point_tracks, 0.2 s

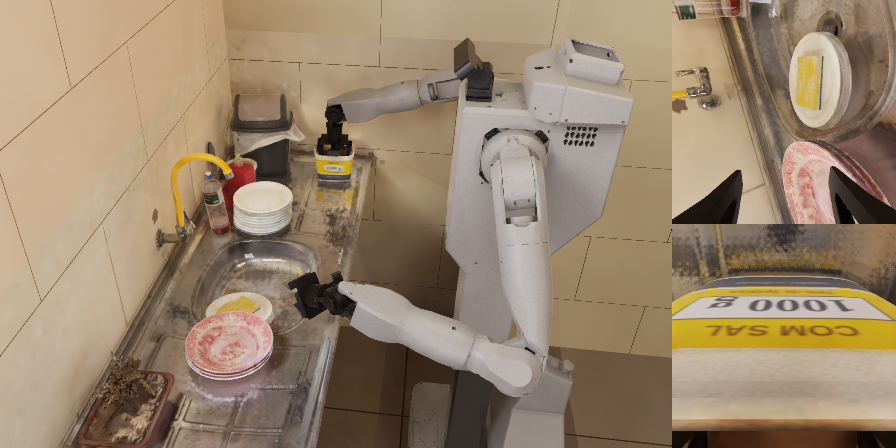R -5 -250 2570, 1 76 65, -100 -3 5, 83. L -111 184 1765, -58 5 81, 34 92 18, 54. Base. Head 0 44. Camera 1315, 0 -83 -56
0: (334.4, 131.8, 2.492)
1: (348.2, 158.8, 2.568)
2: (321.2, 158.0, 2.573)
10: (319.4, 296.0, 1.668)
11: (298.6, 307.2, 1.772)
12: (288.5, 281.6, 1.758)
base: (0.000, 0.000, 0.000)
head: (0.000, 0.772)

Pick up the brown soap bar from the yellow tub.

0: (335.2, 127.7, 2.485)
1: (344.0, 154.6, 2.561)
2: (327.6, 154.4, 2.565)
10: (319.4, 295.9, 1.668)
11: (298.7, 307.5, 1.772)
12: (288.5, 281.5, 1.758)
base: (0.000, 0.000, 0.001)
